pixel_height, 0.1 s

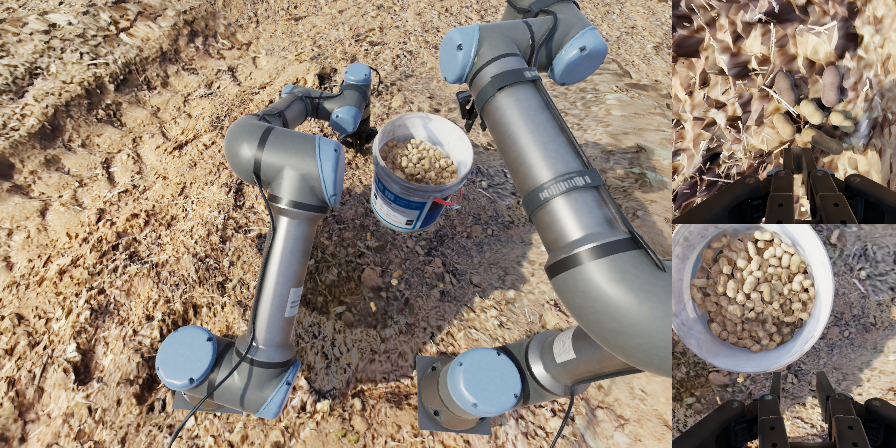R 320 606 607, 0 100 1, 99 0 11, 30. L 94 988 866, 7 100 0, 96 -7 27, 10. Camera 1017, 2 86 50, 100 -2 0

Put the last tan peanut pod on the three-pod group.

R476125411500500500499 L358151026500500500501
